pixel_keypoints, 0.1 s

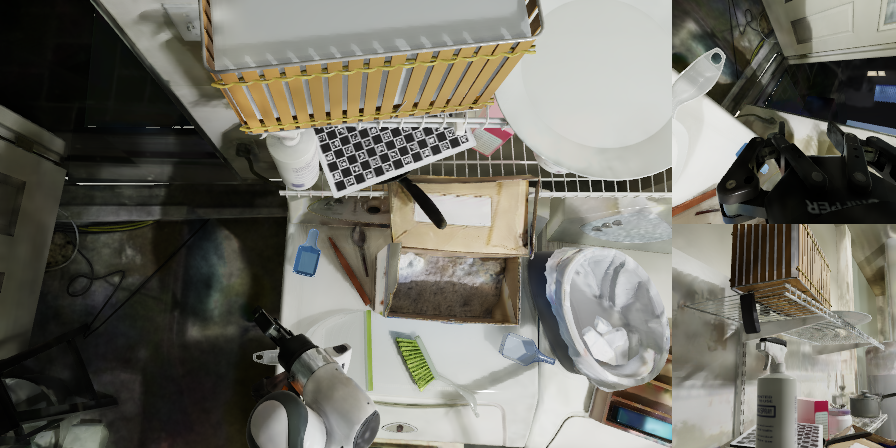R -152 201 964, -59 -40 70, -44 -57 -69, 62. Camera 1202, 0 -16 -99

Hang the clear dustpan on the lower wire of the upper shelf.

R452710512436662512420634507
